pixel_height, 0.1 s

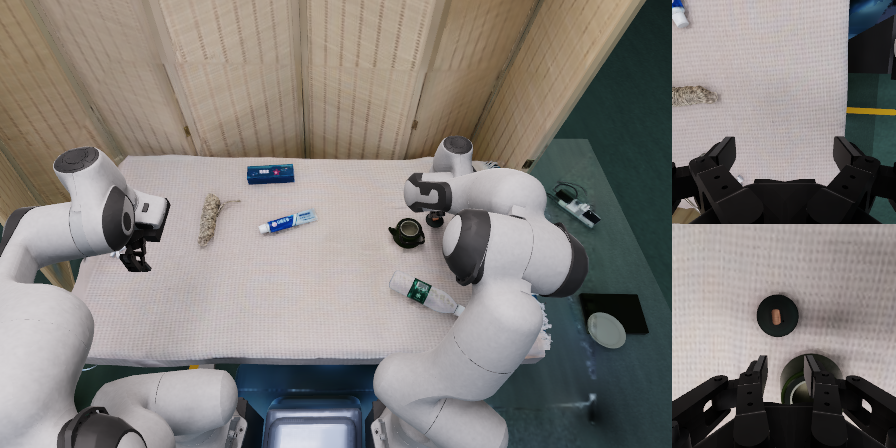R 324 1036 733, 4 99 12, 9 11 -99, 34. L -413 831 458, 0 100 3, -3 3 -100, 85. Camera 1156, 2 84 54, 100 -2 0

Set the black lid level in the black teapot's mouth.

R436206106492491504499 L151251325
